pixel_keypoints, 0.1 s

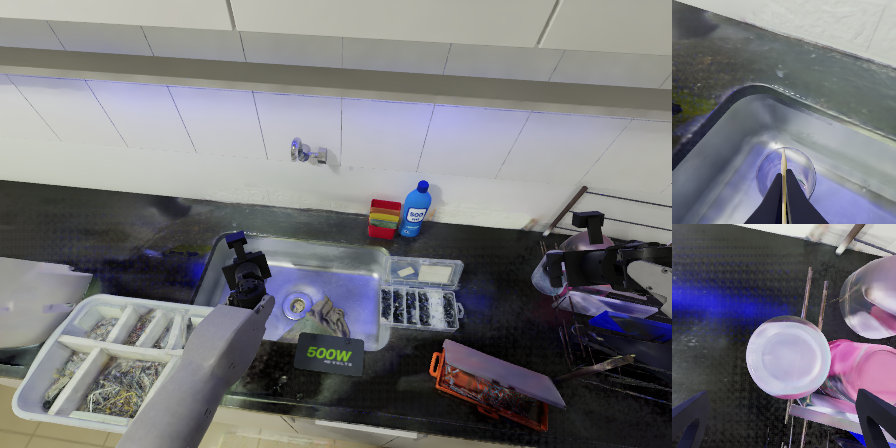R 489 89 696, 13 11 99, 99 -9 -12, 90. L -240 86 870, -33 -34 88, 93 -30 23, 2. Base. Head 0 54. Camera 820, 0 -59 -80

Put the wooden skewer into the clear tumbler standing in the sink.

R770565500702566500762560499 L412571525410539522405542524 B500500500 E500501
